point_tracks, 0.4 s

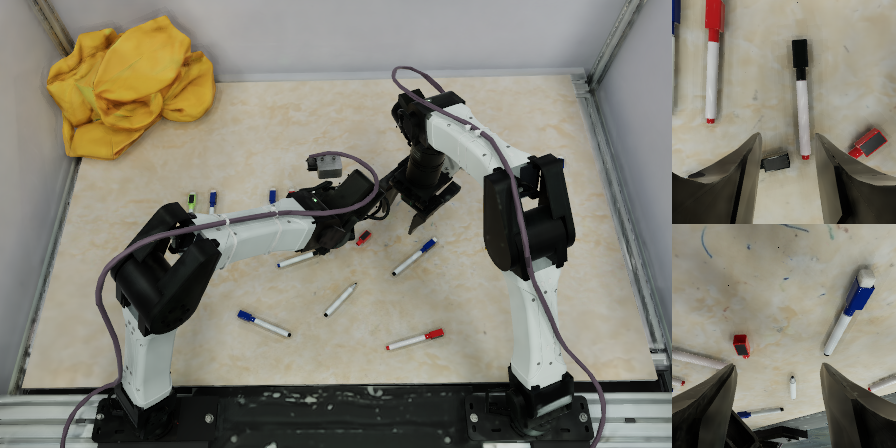R 123 -15 1040, -3 54 84, 70 62 -37, 60. L -18 2 1051, -8 -23 97, 99 -11 5, 36. Camera 975, -3 -48 -87
0: (411.0, 176.3, 0.939)
1: (386.1, 202.9, 1.055)
2: (417.6, 229.0, 1.025)
10: (330.8, 241.5, 0.935)
11: (341.2, 223.5, 1.052)
12: (311.7, 226.7, 1.050)

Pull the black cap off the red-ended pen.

0: (411.0, 176.3, 0.939)
1: (386.0, 202.9, 1.055)
2: (417.7, 229.0, 1.025)
10: (342.0, 247.1, 0.962)
11: (349.3, 227.5, 1.080)
12: (320.7, 232.5, 1.076)
